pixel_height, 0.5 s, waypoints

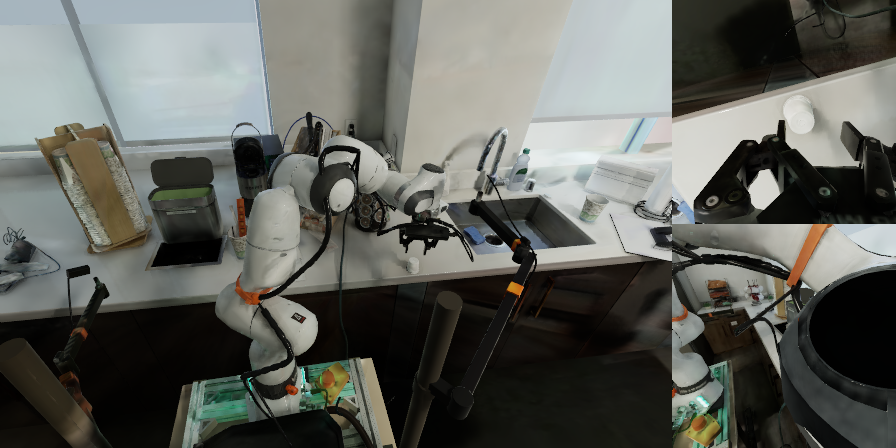R 287 805 922, 0 100 5, -99 -1 16, 61. Camera 915, 0 59 80, 100 0 0

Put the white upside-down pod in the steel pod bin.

R417247114501495499500
